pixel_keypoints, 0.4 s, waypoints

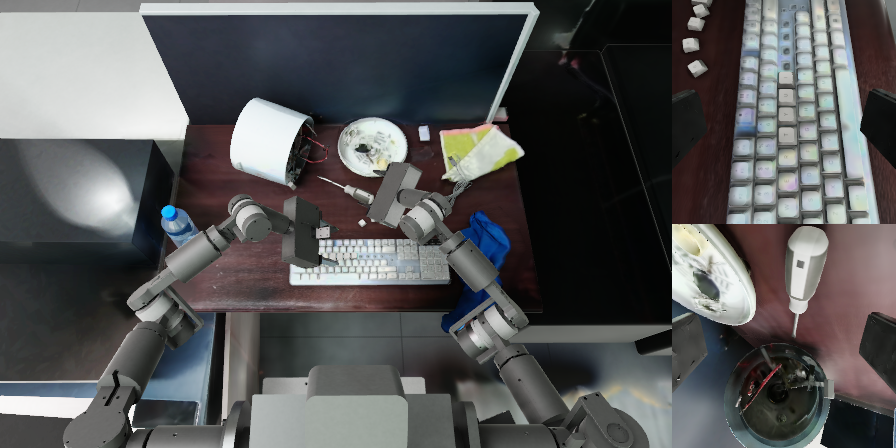R 96 -96 1264, -42 -18 89, -42 91 -1, 86. L -10 58 1209, 64 31 70, 1 91 -41, 86. Camera 1209, 0 -42 -91

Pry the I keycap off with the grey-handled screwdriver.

R556453500541418499524470499
